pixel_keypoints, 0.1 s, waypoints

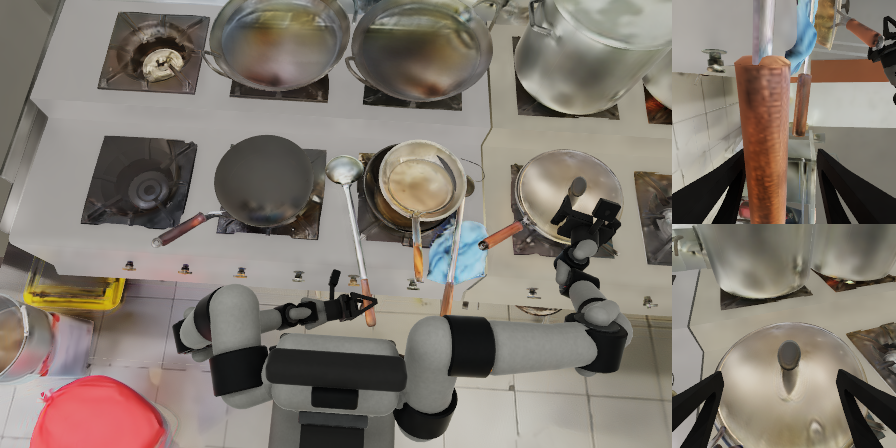R 607 -45 1133, 32 -74 59, 94 32 -11, 88. L 99 224 1312, 97 -14 19, 14 -31 -94, 53. Camera 1286, 0 -35 -94

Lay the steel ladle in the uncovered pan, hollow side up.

R747529500724461500771484500 L493630502537616500530622506
